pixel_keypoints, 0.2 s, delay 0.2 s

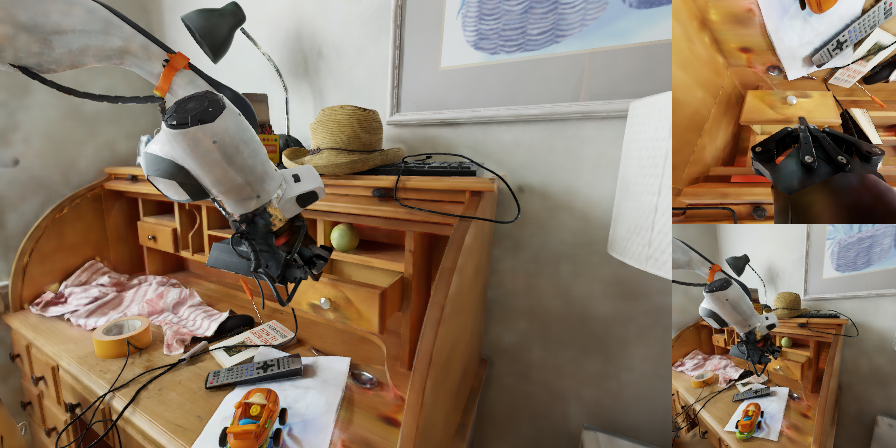R -37 89 597, 35 63 70, -84 -12 52, 0. Camera 454, 0 -98 -20

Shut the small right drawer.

R456537559490583563483581558
